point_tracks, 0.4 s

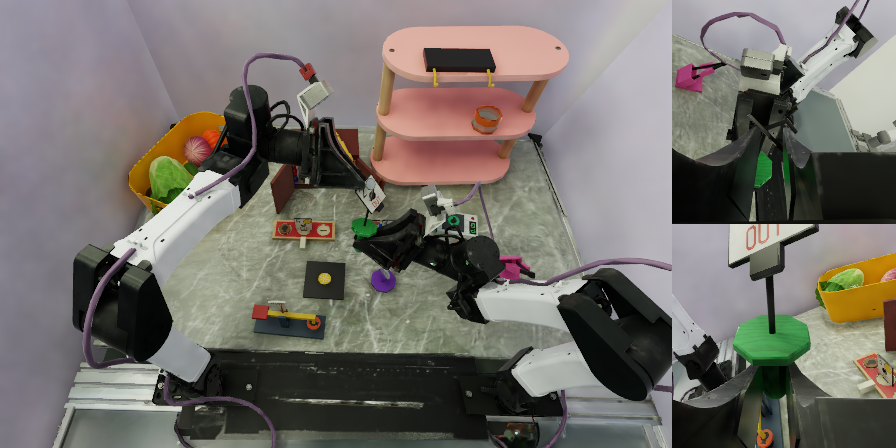R 47 27 702, -91 -40 -8, 19 -60 78, 18. L 37 -75 626, 98 15 -10, -15 38 -91, 18. Camera 846, 1 -55 -83
0: (420.3, 264.4, 0.712)
1: (360.4, 245.4, 0.687)
2: (363.3, 232.5, 0.716)
10: (287.4, 168.4, 0.638)
11: (357.5, 181.6, 0.608)
12: (359.7, 175.2, 0.643)

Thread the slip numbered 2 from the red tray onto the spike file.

0: (420.3, 264.4, 0.712)
1: (361.1, 242.3, 0.694)
2: (362.6, 235.4, 0.709)
10: (285.8, 167.5, 0.636)
11: (355.8, 181.0, 0.607)
12: (358.2, 174.6, 0.642)
